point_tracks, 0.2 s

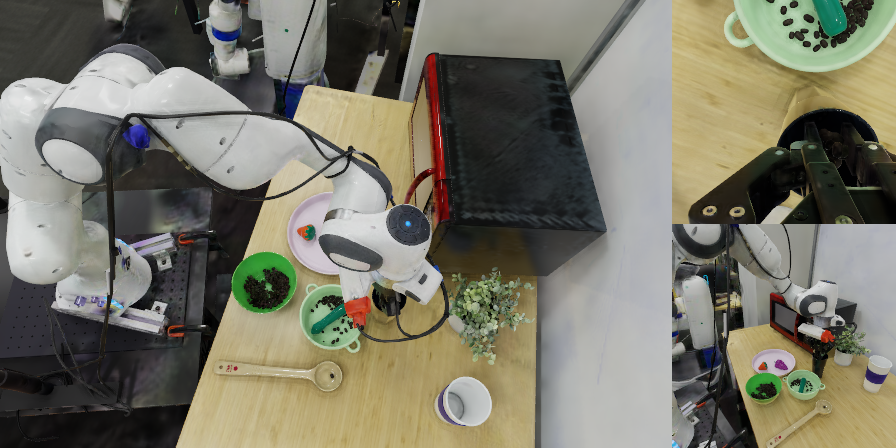R 103 162 955, -2 47 88, -15 -87 47, 22. Camera 1056, 1 -46 -89
0: (389.9, 277.4, 0.849)
1: (384.5, 306.2, 0.945)
2: (380.8, 288.2, 0.965)

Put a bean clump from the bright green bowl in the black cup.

0: (392.1, 282.3, 0.868)
1: (386.5, 304.5, 0.970)
2: (384.7, 295.9, 0.979)
